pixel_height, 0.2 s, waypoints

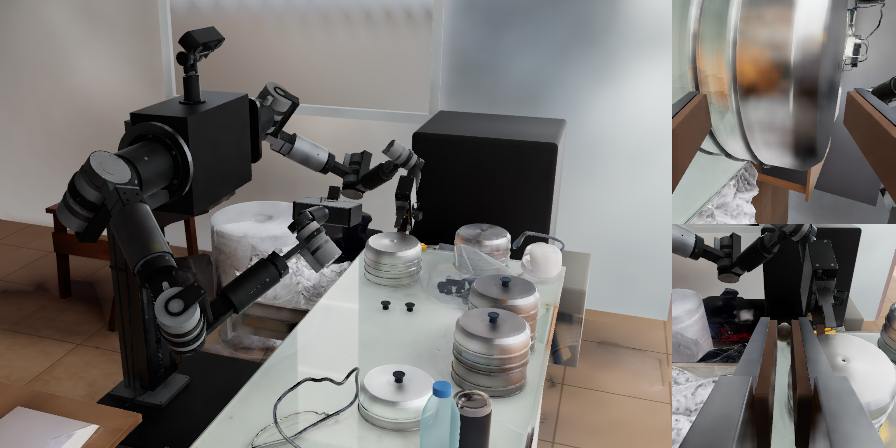R 21 603 1790, 33 17 93, 94 0 -34, 5. L 175 755 1997, -24 41 -88, -11 -91 -40, 56. Camera 852, 0 34 94, 100 0 0

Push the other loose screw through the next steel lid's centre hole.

R345205249500500500495 L398234095500500500501
